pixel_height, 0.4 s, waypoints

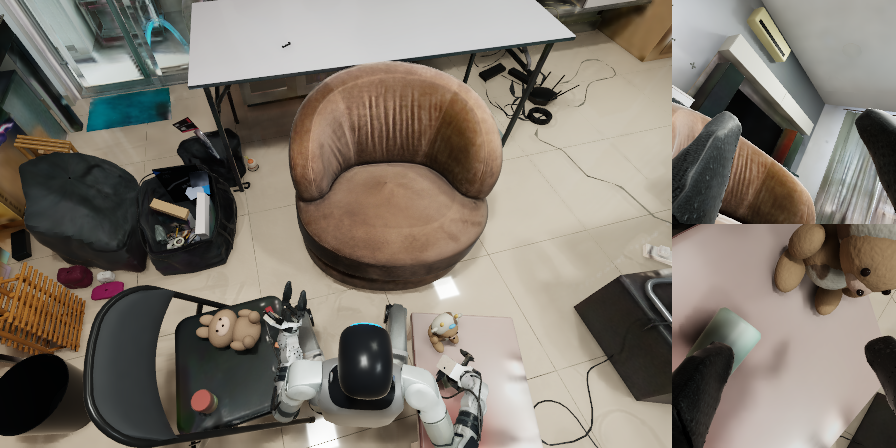R 387 1216 272, -1 83 56, 52 -47 71, 74. L -128 981 433, 19 -71 68, 66 -42 -62, 61. Camera 1637, -1 82 57, 100 1 0

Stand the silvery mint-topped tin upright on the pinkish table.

R453384366512547535501 L296290656500500500499
